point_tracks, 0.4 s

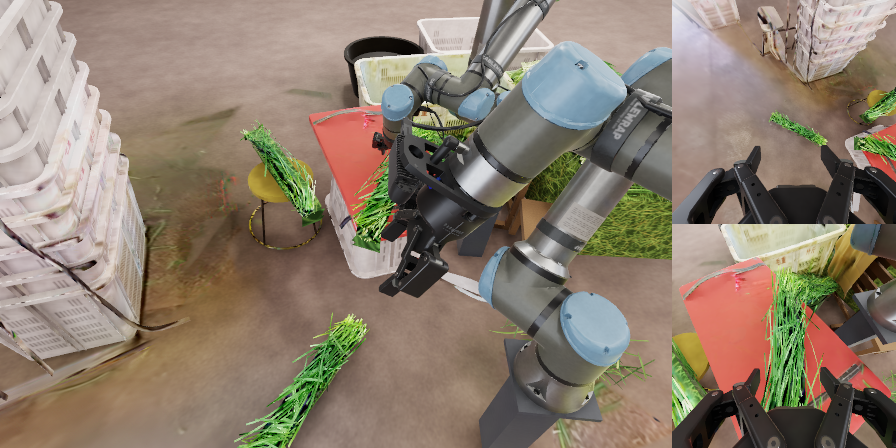R 191 -210 1291, 17 26 95, 95 23 -23, 88. L 66 54 568, -48 56 67, 9 -73 68, 88. Camera 1291, 0 -69 -72
0: (397.4, 137.7, 1.177)
1: (381.4, 152.0, 1.303)
2: (415.9, 158.8, 1.279)
10: (443.8, 211.9, 0.487)
11: (385.9, 234.2, 0.604)
12: (384.7, 297.7, 0.531)

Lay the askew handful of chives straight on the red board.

0: (396.3, 141.2, 1.182)
1: (381.7, 155.0, 1.309)
2: (415.6, 162.9, 1.281)
